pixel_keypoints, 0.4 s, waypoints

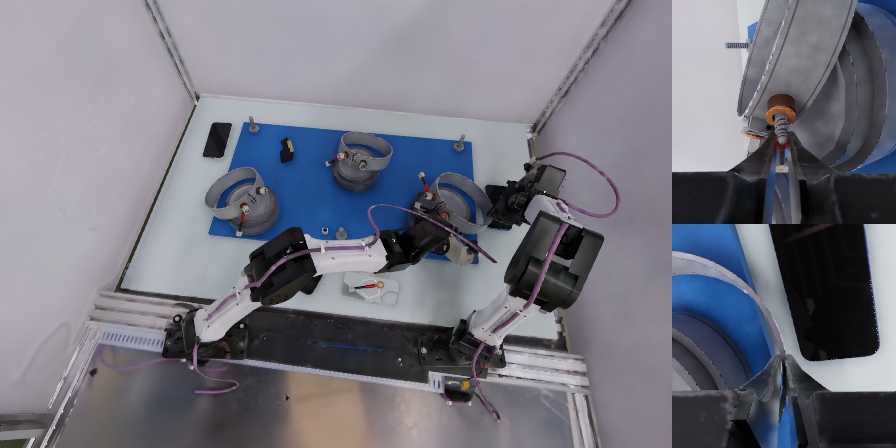R 430 -31 1006, 0 -14 99, 88 47 7, 5. L 255 -23 944, 65 -38 66, -8 83 55, 8. Camera 937, -1 -47 -88

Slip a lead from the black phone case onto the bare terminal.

R677491500653481500659485500 L575514500596497506601475494
